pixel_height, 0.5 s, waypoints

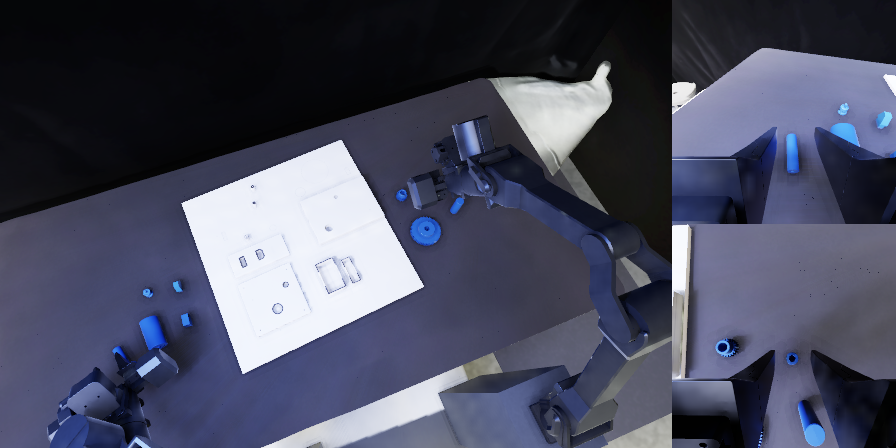R 221 750 411, -17 87 47, 94 0 34, 33. L -384 724 42, -56 45 70, 78 0 63, 34. Camera 799, 0 92 39, 100 0 0

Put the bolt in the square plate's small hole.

R439186031500500500501 L109366075500500500501
